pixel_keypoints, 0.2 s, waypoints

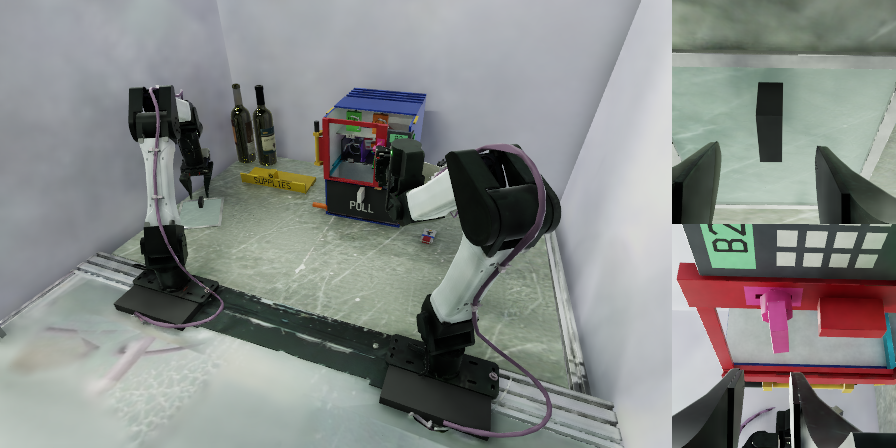R 112 -168 879, 9 -57 81, 2 82 57, 19. L -437 -98 1162, 0 83 56, 98 -11 16, 44. Camera 627, 0 -82 -58

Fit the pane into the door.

R547431501546388503545405498 L358410510378460510354463510
